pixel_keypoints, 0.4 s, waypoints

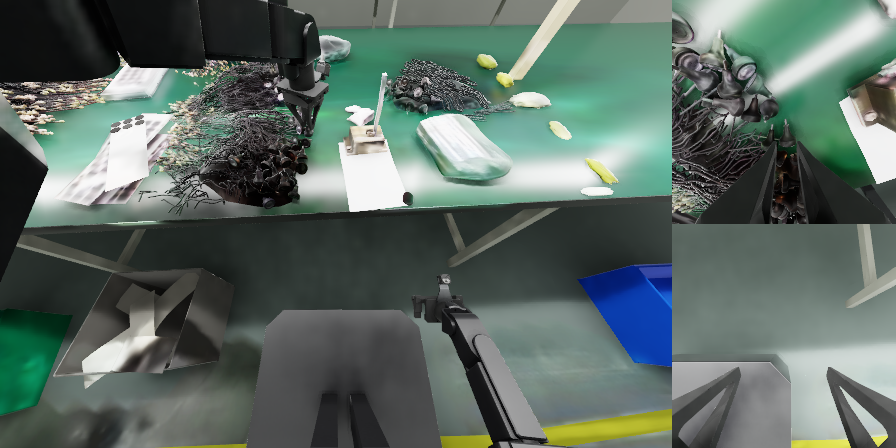R 309 251 626, 0 1 100, 100 0 0, 99. L -75 -264 494, 0 50 87, 88 42 -24, 23. Base. Camera 351, 0 -50 -86

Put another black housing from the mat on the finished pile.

R614639500574612499610612500 L469293557481369549470363544 B500500501
